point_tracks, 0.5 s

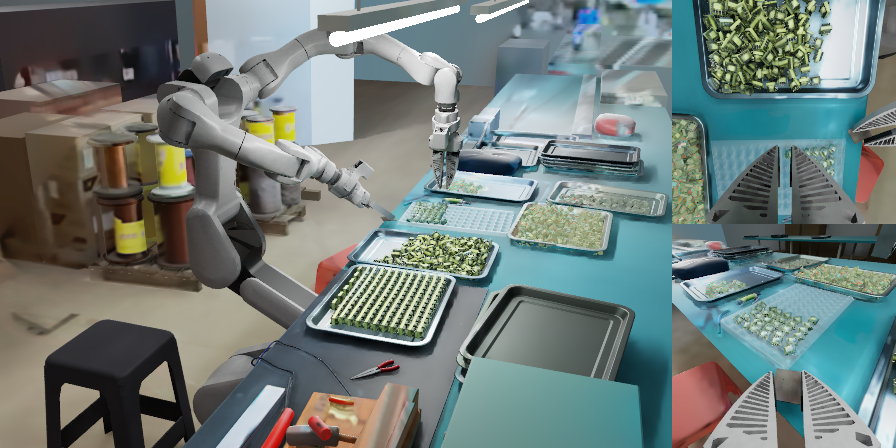R 171 -32 2300, 73 47 50, 38 32 -87, 35. L 339 -125 2180, 3 91 42, -94 -12 32, 15. Camera 800, 0 -94 -34
0: (361.8, 196.5, 2.240)
1: (383.8, 211.8, 2.324)
2: (391.3, 216.9, 2.276)
10: (445.4, 147.8, 2.129)
11: (438.6, 183.7, 2.185)
12: (449.6, 184.8, 2.174)

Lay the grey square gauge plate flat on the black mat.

0: (362.1, 196.0, 2.238)
1: (384.8, 211.7, 2.318)
2: (391.2, 216.1, 2.277)
10: (445.4, 147.9, 2.129)
11: (438.6, 183.8, 2.185)
12: (449.6, 184.9, 2.174)
